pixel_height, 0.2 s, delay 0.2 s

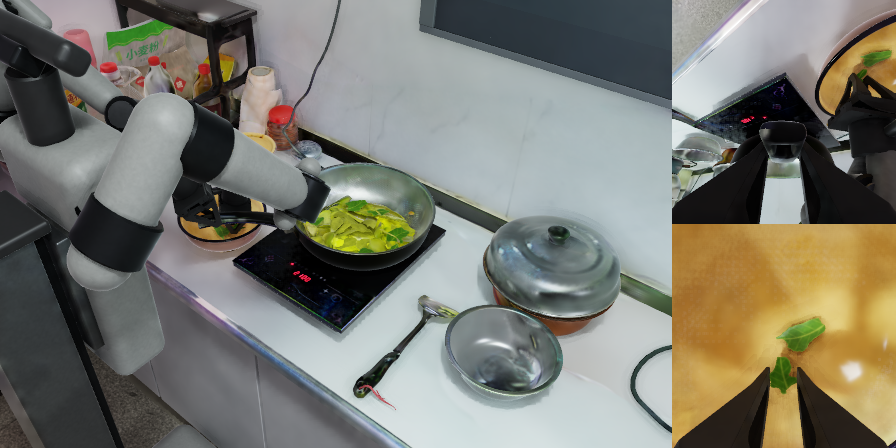R -224 904 1078, -13 99 10, -17 -12 98, 25. L -228 760 931, 45 88 15, -30 0 95, 28. Camera 949, 1 64 77, 100 -1 0

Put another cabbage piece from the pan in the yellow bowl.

R234225045501499500513 L215217189500500500472
